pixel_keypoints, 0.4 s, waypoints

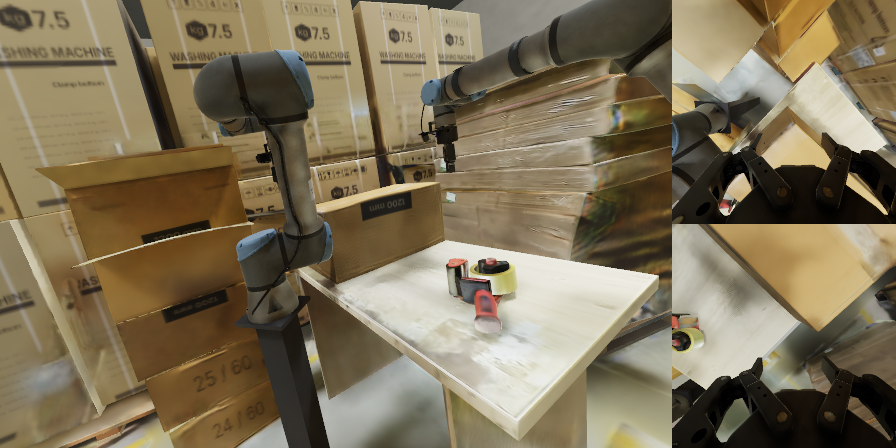R 449 -201 1012, 18 97 18, 29 -23 93, 88. L -198 -136 1072, 19 96 19, 29 -24 93, 88. Camera 370, -19 -96 -19

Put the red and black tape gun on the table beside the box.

R612375493617423493613422494 L446406499458447499446452499
